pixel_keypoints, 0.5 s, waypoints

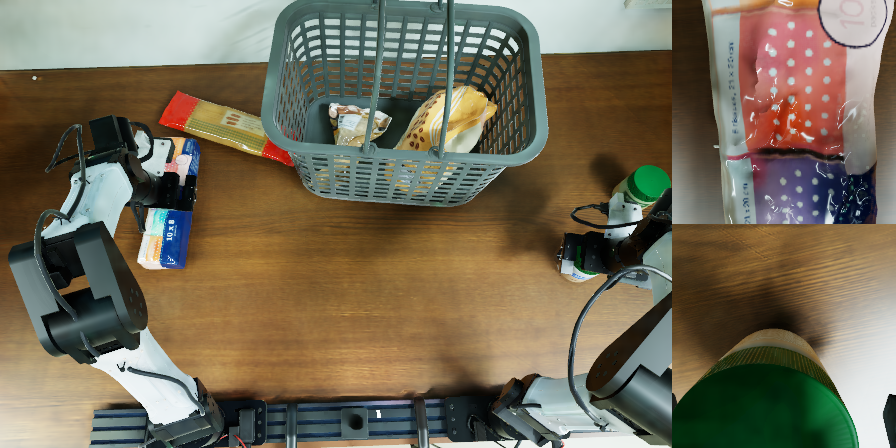R 461 69 866, 5 11 99, 98 17 -7, 110. L -337 -52 930, 1 7 100, 100 2 -1, 119. Camera 894, -1 -36 -93

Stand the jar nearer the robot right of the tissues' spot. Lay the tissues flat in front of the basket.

R781551516712546513781565514 L311458523372473518300472520
